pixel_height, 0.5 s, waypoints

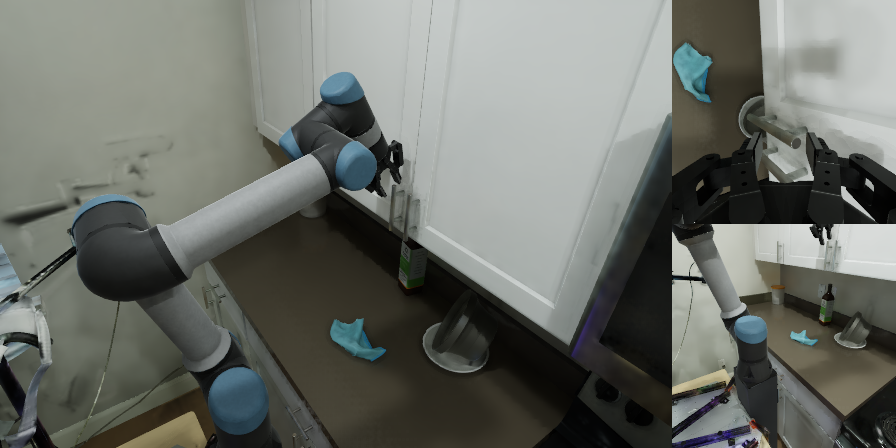R 125 460 913, 41 86 31, 73 -51 45, 40. Camera 1054, 0 53 85, 100 0 0

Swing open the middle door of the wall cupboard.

R379193575498508496501
